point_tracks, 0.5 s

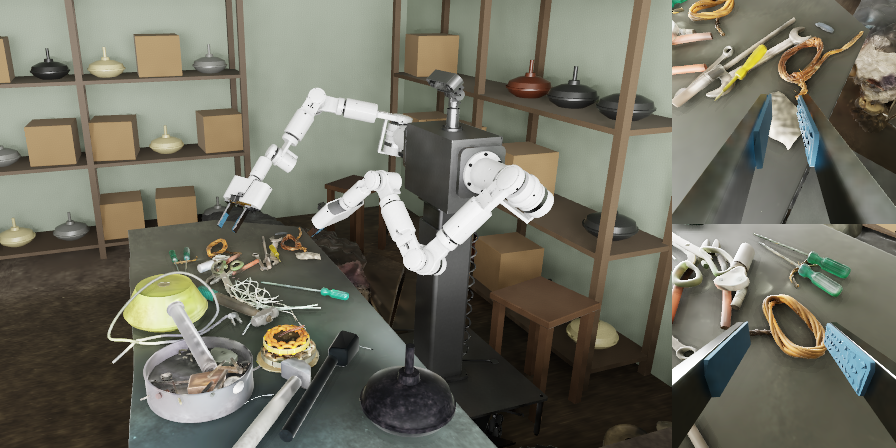R -371 6 2143, -44 85 -30, -82 -23 52, 61. L -70 25 2042, -56 48 68, 64 -27 72, 20. Camera 821, 0 -94 -34
0: (245.1, 196.8, 2.180)
1: (237.1, 228.6, 2.122)
2: (219.8, 223.1, 2.164)
10: (334.9, 213.4, 1.960)
11: (318.6, 229.8, 2.056)
12: (310.5, 233.2, 2.027)

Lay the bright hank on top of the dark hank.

0: (227.2, 200.8, 2.185)
1: (232.2, 233.3, 2.122)
2: (202.3, 229.1, 2.148)
10: (334.7, 213.5, 1.958)
11: (318.4, 229.8, 2.053)
12: (310.2, 233.2, 2.024)
